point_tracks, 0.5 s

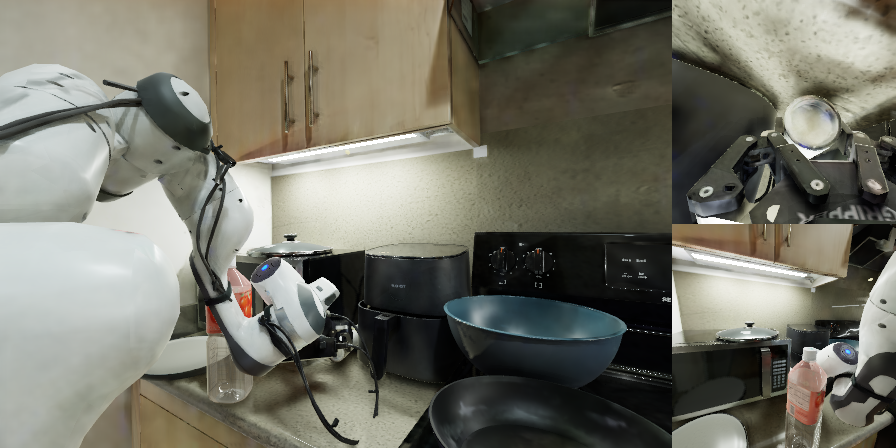R 4 320 841, 42 68 60, -91 25 35, 55. Camera 316, -1 -100 0
0: (316.7, 325.2, 0.768)
1: (351.0, 346.5, 0.828)
2: (324.8, 349.8, 0.854)

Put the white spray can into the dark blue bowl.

0: (313.5, 264.9, 0.744)
1: (337.3, 295.6, 0.812)
2: (324.6, 295.4, 0.825)
